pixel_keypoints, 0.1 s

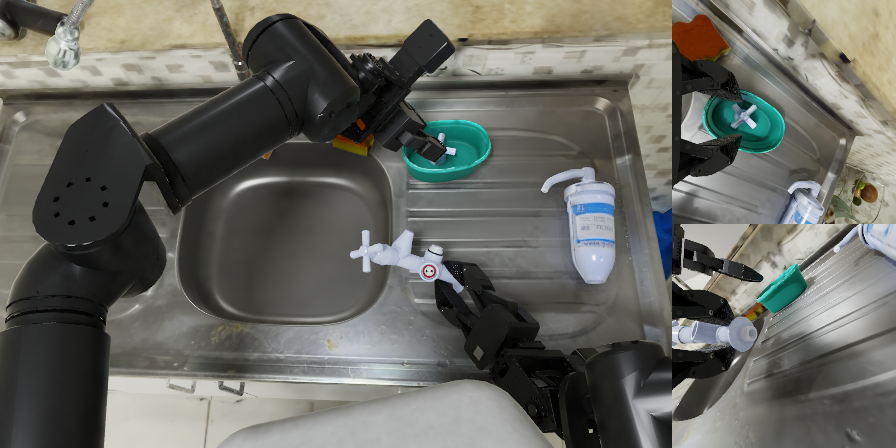R 162 74 796, -36 -52 77, -34 85 41, 24. L 152 -140 861, 57 7 82, 49 77 -41, 45. Camera 852, -10 -38 -92

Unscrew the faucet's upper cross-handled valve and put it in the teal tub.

R655655500612566506605581494 L559341494608390493583343496
